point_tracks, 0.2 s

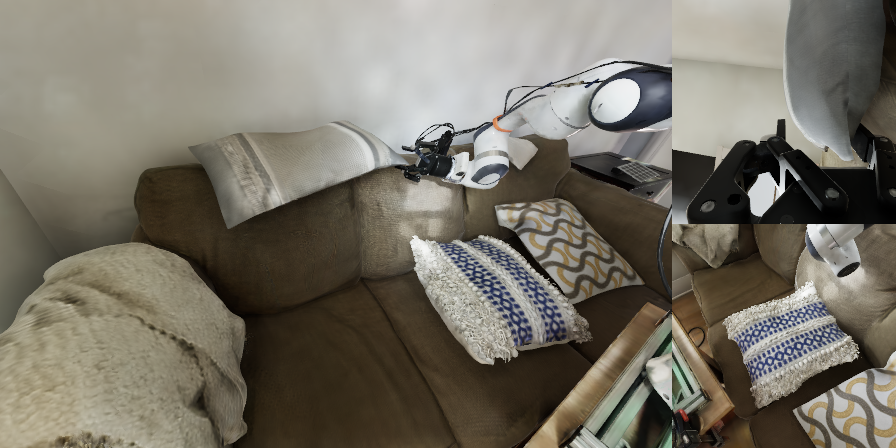R 214 -221 912, -97 -18 -16, -24 76 61, 62. Camera 937, 6 -82 -57
0: (433.6, 165.0, 0.931)
1: (405.3, 145.8, 0.887)
2: (395.9, 168.2, 0.937)

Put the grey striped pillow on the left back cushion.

0: (434.1, 164.8, 0.931)
1: (406.1, 145.2, 0.887)
2: (396.4, 167.8, 0.936)
